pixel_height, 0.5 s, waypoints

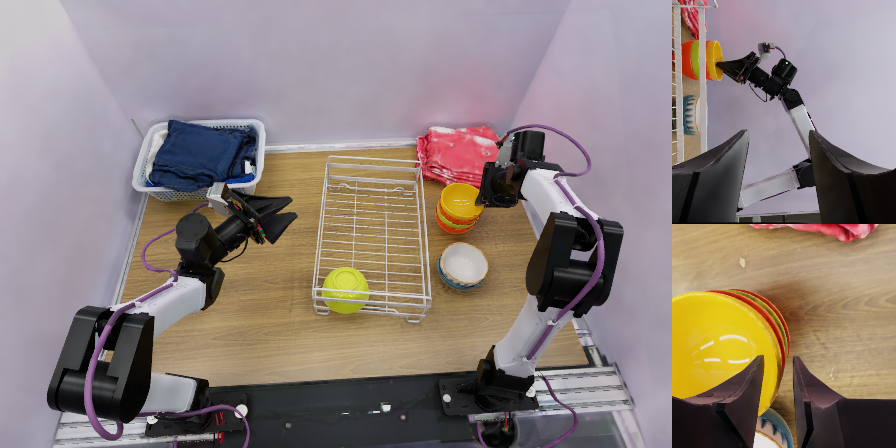R 379 782 600, -5 82 57, 99 12 -9, 24. L -102 633 468, 70 -6 71, -10 -100 1, 50. Camera 896, 0 83 56, 100 0 0

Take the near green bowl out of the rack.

R479187203495493498501 L286207263500500500499
